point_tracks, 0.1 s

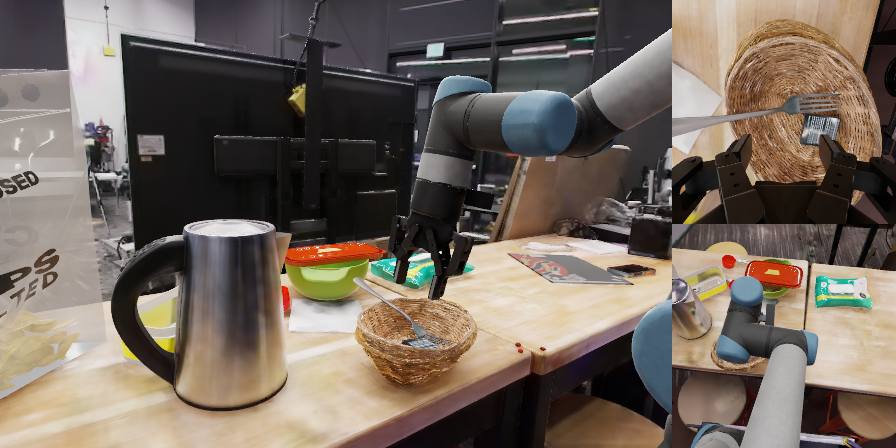R 126 90 635, -20 97 15, 63 25 -73, 60. Camera 324, 3 -98 -18
0: (436.0, 206.6, 0.616)
1: (398.5, 273.8, 0.664)
2: (438.8, 291.9, 0.605)

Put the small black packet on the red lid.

0: (428.6, 223.6, 0.570)
1: (404.3, 297.0, 0.624)
2: (443.2, 315.5, 0.558)
